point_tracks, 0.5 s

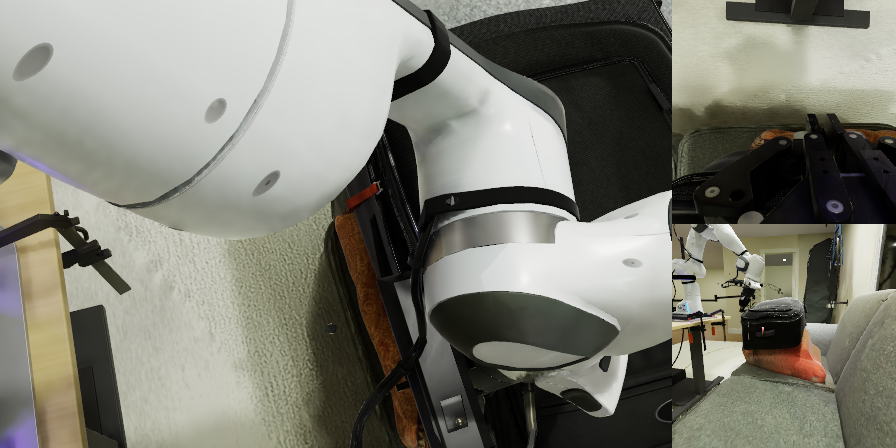R 69 144 703, -43 39 82, -28 -92 29, 11. Camera 1049, 0 -37 -93
0: (483.3, 343.7, 0.605)
1: (413.7, 392.2, 0.698)
2: (403.8, 360.7, 0.707)

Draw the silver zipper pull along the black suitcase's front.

0: (503.6, 385.7, 0.598)
1: (427.2, 423.4, 0.692)
2: (420.5, 402.3, 0.698)
